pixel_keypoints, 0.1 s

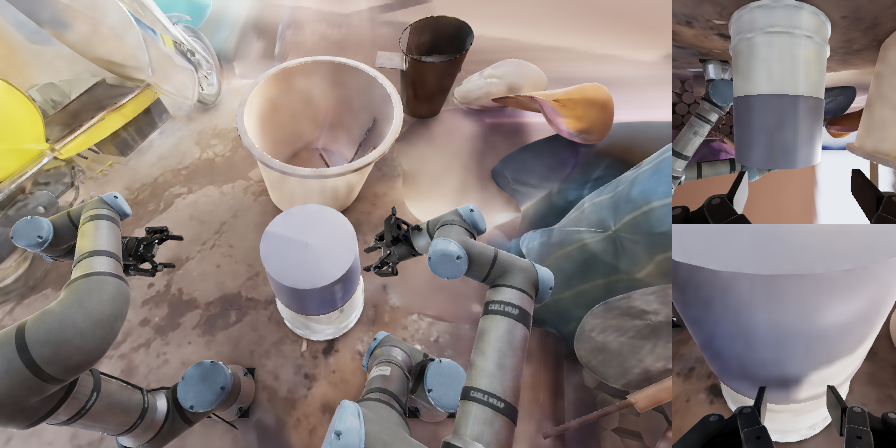R 89 102 857, -69 36 63, 7 -83 56, 56. L -443 78 849, 99 5 15, -5 -81 58, 88. Camera 1058, -2 -56 -83

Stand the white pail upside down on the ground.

R567535504532574501532535506 L298539501348517500339566500
